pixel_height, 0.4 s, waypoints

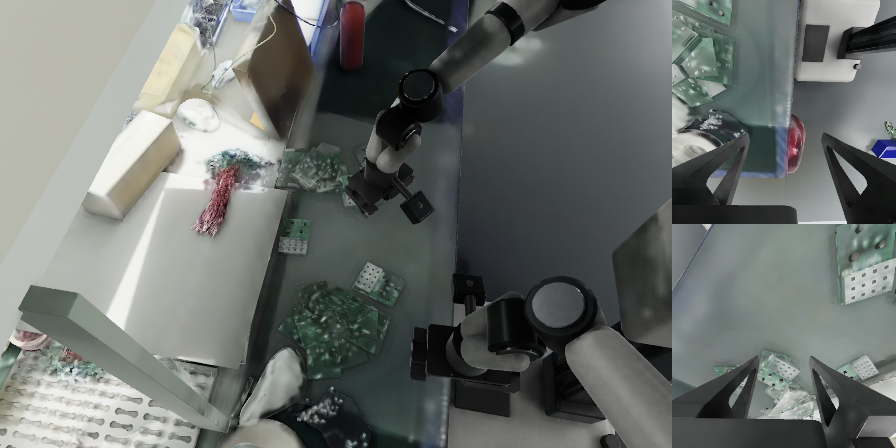R 80 752 490, 1 100 1, -75 2 -66, 63. L 170 682 160, 3 100 -2, 99 -3 -14, 89. Camera 821, 0 86 51, 100 0 0

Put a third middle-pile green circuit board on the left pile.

R378148071498540501502 L454371140500500500499
